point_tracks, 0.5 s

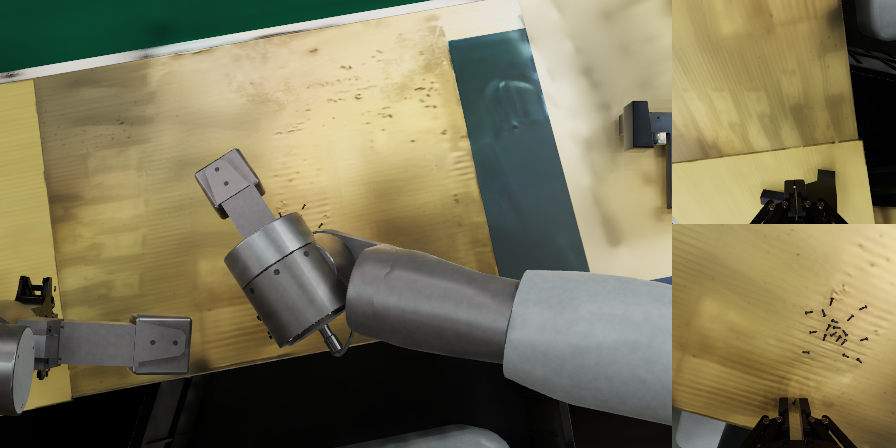R -30 84 961, 0 18 98, 86 -51 9, 9. L -271 93 896, -8 3 100, -5 100 -4, 1. Camera 968, 0 -18 -98
0: (301.3, 295.8, 0.843)
1: (293.5, 315.4, 0.960)
2: (318.7, 300.3, 0.962)
10: (14.4, 333.4, 0.777)
11: (46.4, 334.4, 0.896)
12: (47.8, 311.5, 0.897)

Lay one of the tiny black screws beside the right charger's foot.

0: (302.6, 294.0, 0.847)
1: (298.0, 311.4, 0.964)
2: (315.0, 301.2, 0.966)
10: (29.6, 339.8, 0.819)
11: (58.1, 339.3, 0.938)
12: (59.4, 318.6, 0.939)
